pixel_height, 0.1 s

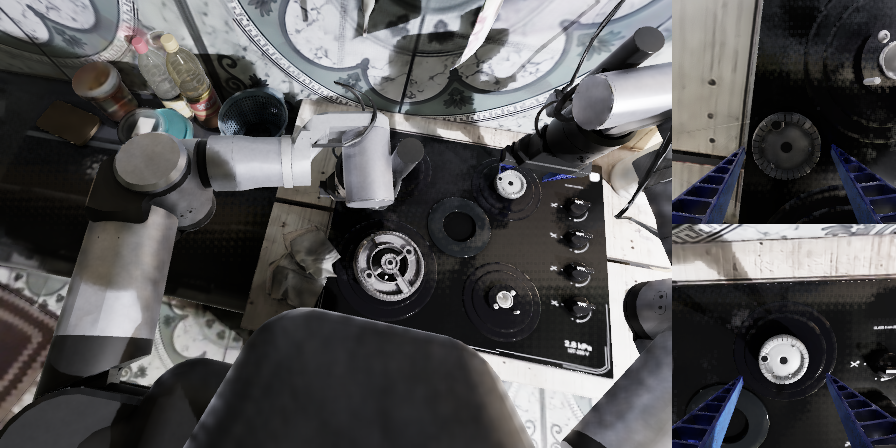R 385 617 315, 5 98 20, 98 -1 -20, 86. L 44 677 292, 1 96 27, 100 0 -3, 85. Camera 800, 0 95 32, 100 0 0

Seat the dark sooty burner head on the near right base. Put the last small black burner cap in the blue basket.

R517174183500500500501 L355192146500500500501
